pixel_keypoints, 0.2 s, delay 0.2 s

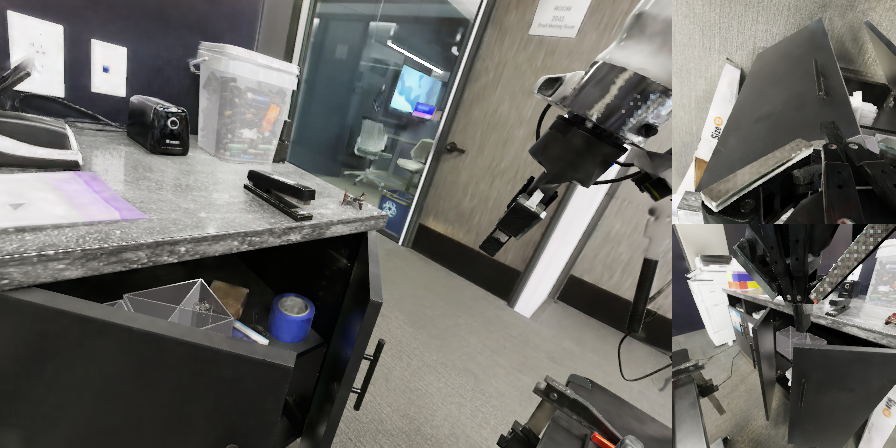R 205 27 431, -41 77 50, -56 22 -80, 0. Camera 206, 25 -90 -35

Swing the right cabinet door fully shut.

R635536719584596712582607720
